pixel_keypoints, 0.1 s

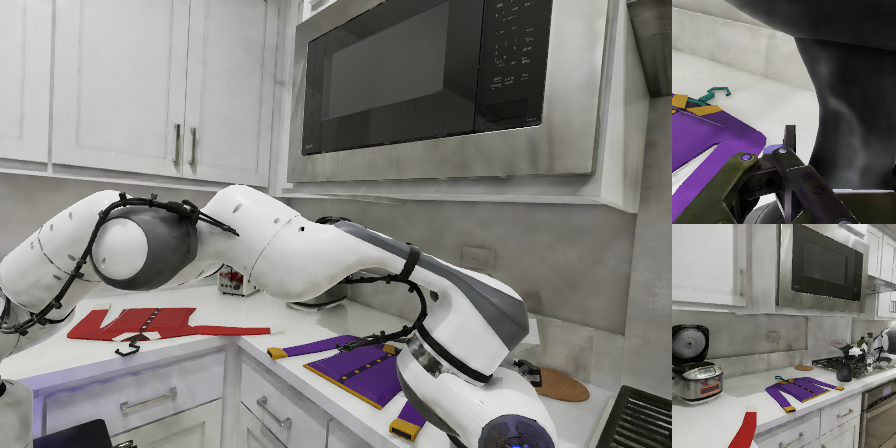R 296 261 626, 36 12 93, 93 -7 -35, 47. Camera 440, 7 -100 -4

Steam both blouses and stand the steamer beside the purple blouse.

R662742498648702489664705511
